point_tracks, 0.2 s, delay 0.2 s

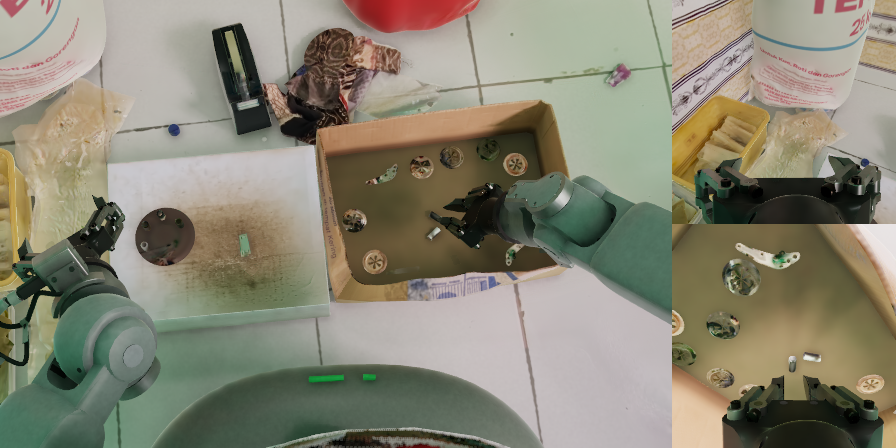R 162 -14 1249, -40 -3 92, -54 81 -21, 21. L -349 -6 1060, -42 -41 81, 82 -55 14, 96. Camera 1253, 0 -26 -97
0: (489.9, 216.1, 1.139)
1: (451.4, 203.4, 1.253)
2: (437.3, 225.4, 1.244)
10: (77.0, 261.8, 0.963)
11: (100.3, 194.0, 1.068)
12: (20.8, 244.5, 1.051)

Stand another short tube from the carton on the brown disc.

0: (486.0, 215.1, 1.149)
1: (449.4, 203.7, 1.264)
2: (435.2, 225.6, 1.255)
10: (76.9, 261.7, 0.963)
11: (100.5, 193.9, 1.068)
12: (20.6, 244.5, 1.051)
